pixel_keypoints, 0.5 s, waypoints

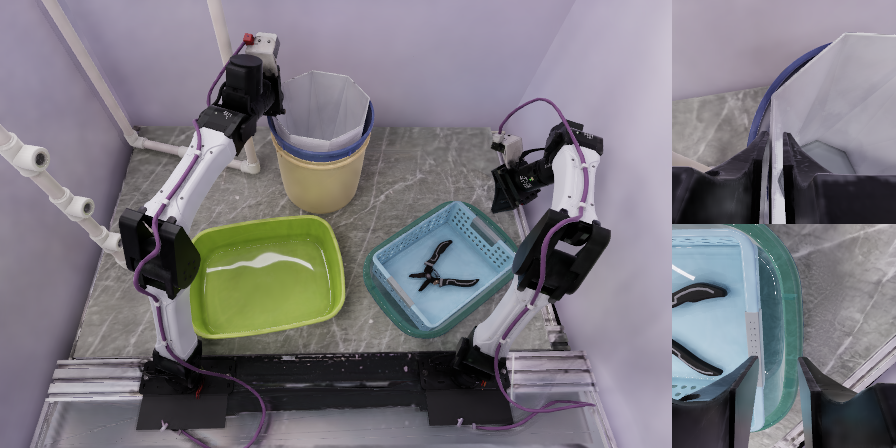R 390 -47 970, -41 21 89, 79 -40 46, 31. L -132 -292 914, 22 -62 75, 98 15 -16, 11. Camera 954, 3 -51 -86

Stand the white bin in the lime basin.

R705450500655478498669464502 L423337495446306498437305496
